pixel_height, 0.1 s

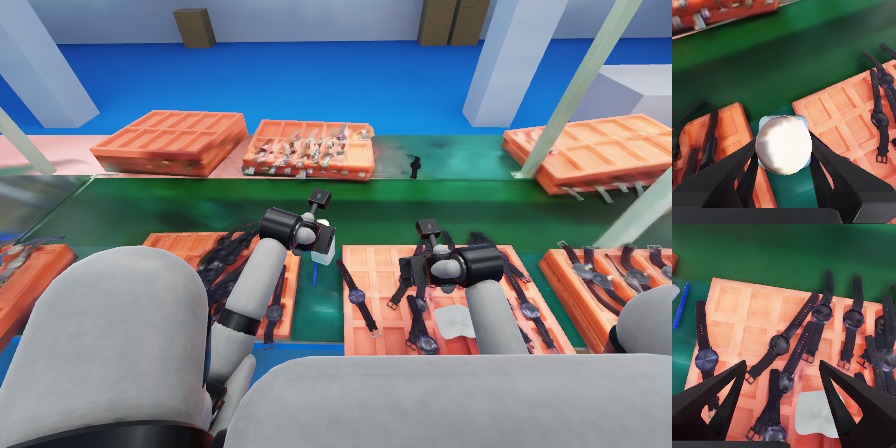R 200 560 386, -8 83 54, 99 0 15, 89. L -47 531 470, 26 77 58, 91 0 -41, 53. Base. Camera 683, -1 72 70, 100 2 0

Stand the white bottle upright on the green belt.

R420270123500500500500 L321237153500500500488 B510501500
